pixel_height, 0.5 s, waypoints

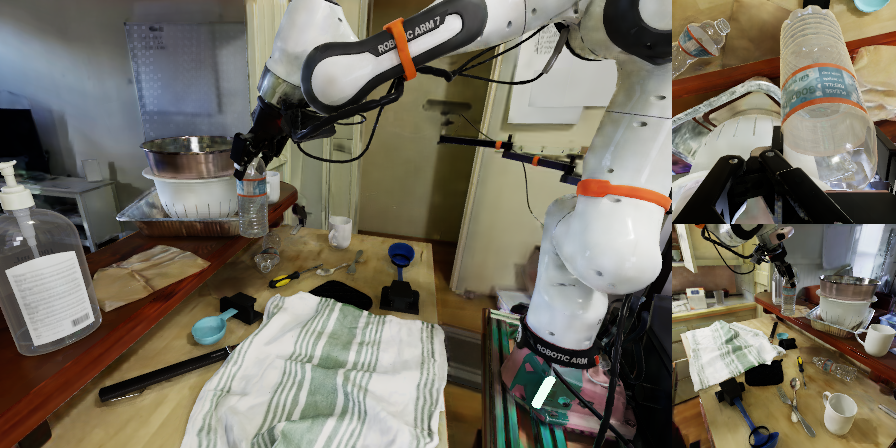R -176 165 677, -43 88 22, -47 -1 -88, 62. Camera 519, 1 38 93, 100 -4 0

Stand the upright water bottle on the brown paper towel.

R153177359501497498460
